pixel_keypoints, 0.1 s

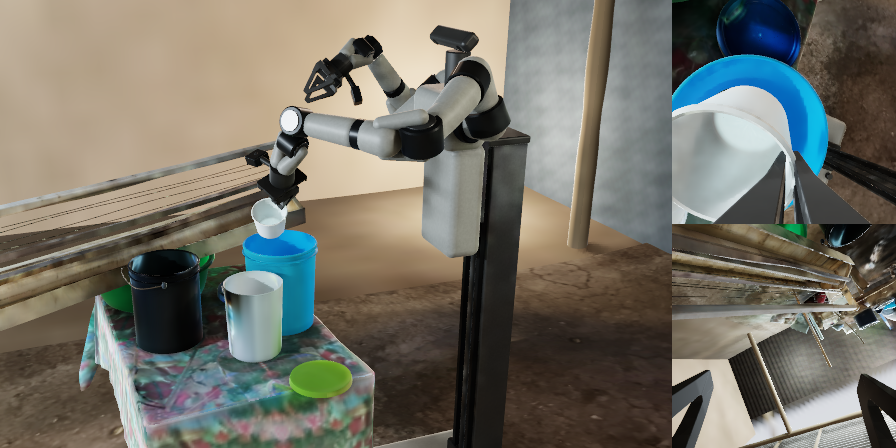R -71 -340 2070, -74 67 -7, 1 -10 -100, 89. L -130 -47 1881, -7 62 78, 72 -51 47, 4. Camera 912, 0 -94 -34

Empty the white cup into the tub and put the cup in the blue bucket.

L444415516449470509444476510
